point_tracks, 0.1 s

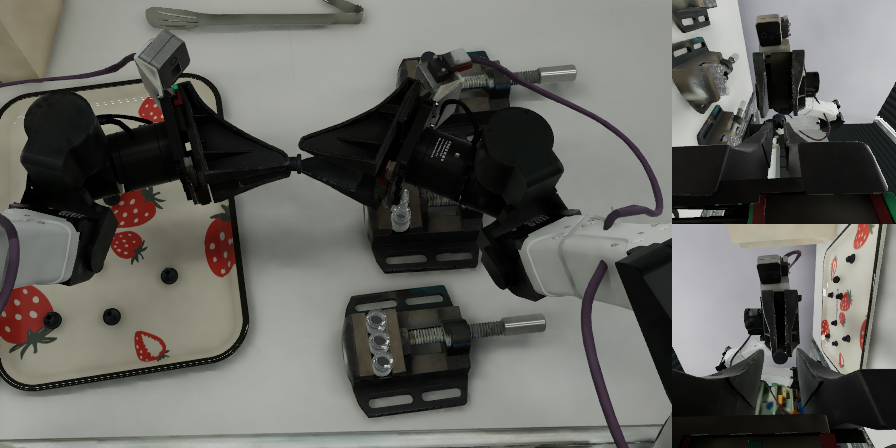R -21 -69 760, -92 -37 16, 0 40 92, 40. L -57 -61 756, 96 -25 12, 2 -38 -92, 10. Camera 857, 2 -37 -93
0: (432.4, 197.2, 0.741)
1: (313.6, 135.6, 0.733)
2: (315.0, 166.1, 0.788)
10: (149.6, 190.6, 0.741)
11: (274.5, 152.4, 0.742)
12: (276.1, 167.2, 0.770)

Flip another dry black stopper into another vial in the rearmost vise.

0: (432.1, 203.9, 0.741)
1: (313.8, 141.3, 0.732)
2: (314.9, 170.6, 0.787)
10: (149.6, 190.6, 0.741)
11: (274.8, 155.0, 0.747)
12: (275.8, 164.7, 0.765)
